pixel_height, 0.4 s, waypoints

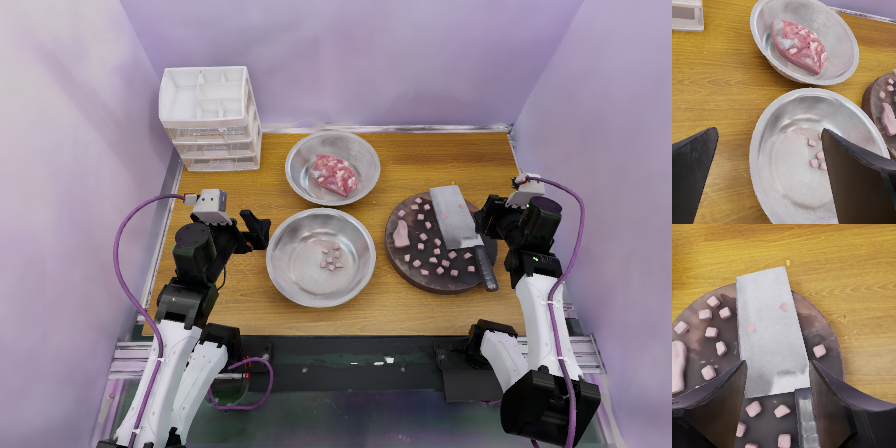R 377 774 471, -2 43 90, 99 10 -3, 50. L -195 717 417, 24 25 94, 94 -30 -16, 86. Camera 965, 0 87 50, 100 0 0

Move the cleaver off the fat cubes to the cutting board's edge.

R487240109500489489501 L249221248
